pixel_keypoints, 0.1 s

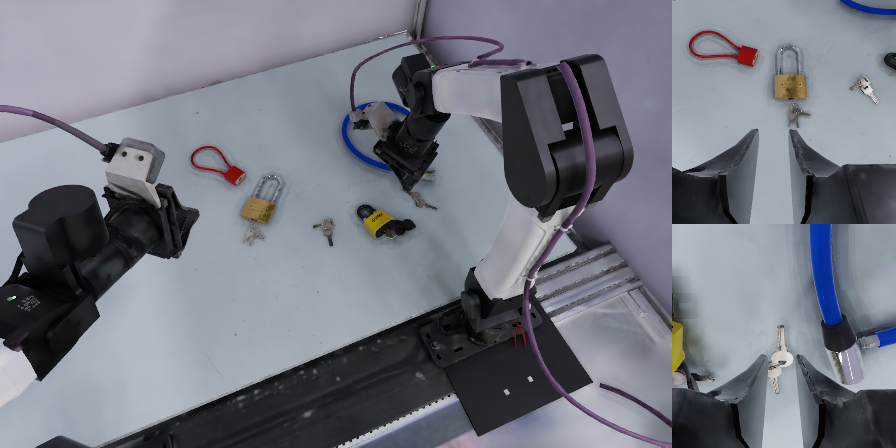R 142 -85 823, -21 38 90, 55 -71 43, 21. L -220 -20 606, 29 -58 76, 95 25 -18, 21. Camera 700, -1 -51 -86

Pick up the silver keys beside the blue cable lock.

R592391515563448516572430512 L293560500362486499335473500
